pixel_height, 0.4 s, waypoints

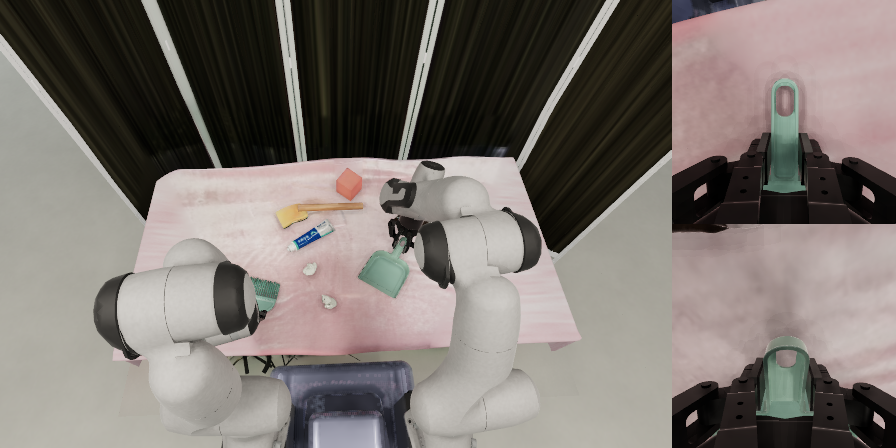R 216 1160 621, -18 94 -29, 85 0 -52, 28. L -272 1177 377, 0 100 0, -98 0 21, 19. Camera 1200, 0 85 52, 100 0 0

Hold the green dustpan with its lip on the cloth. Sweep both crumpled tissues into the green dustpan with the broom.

R399254063501529500490 L253311079485474501490
